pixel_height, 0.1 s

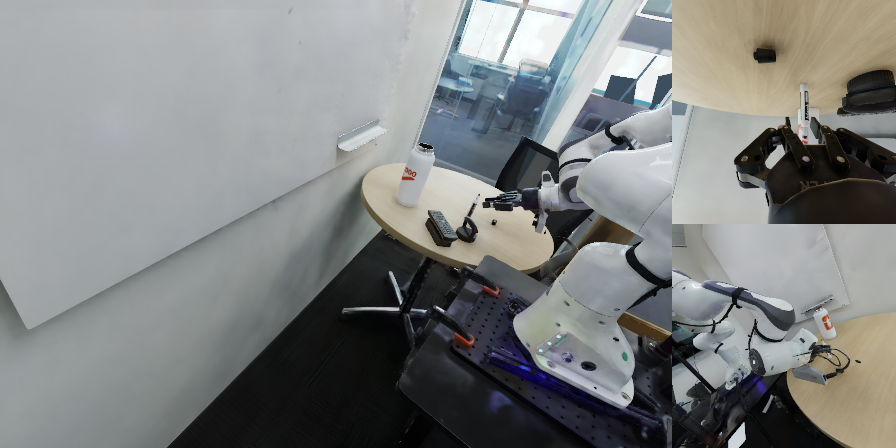R 653 488 1023, -70 53 49, -56 2 -83, 40. Camera 581, 11 55 83, 98 -19 0

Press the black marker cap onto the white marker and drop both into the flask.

R496201115491508493499
